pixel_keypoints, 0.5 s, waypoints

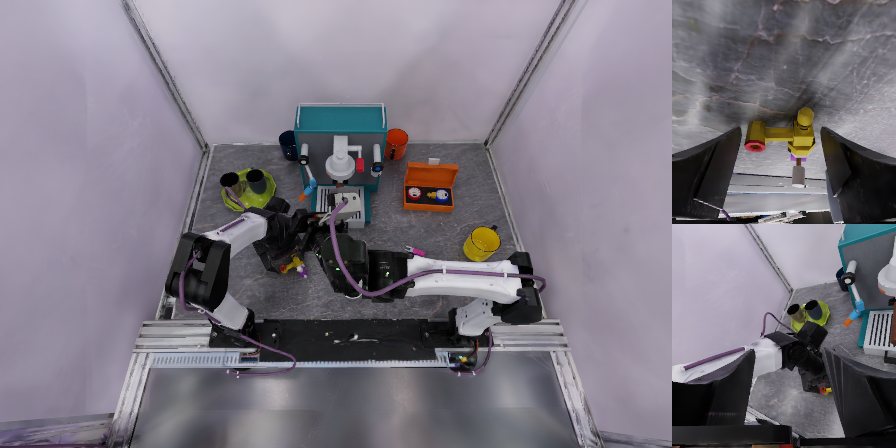R -80 -18 658, -45 -75 48, 79 -9 60, 74. L -152 121 1002, 10 44 89, 86 -49 15, 83. Camera 951, -1 -50 -87

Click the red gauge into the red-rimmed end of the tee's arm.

R539506674503475734532459668 L435514403463525415430554412
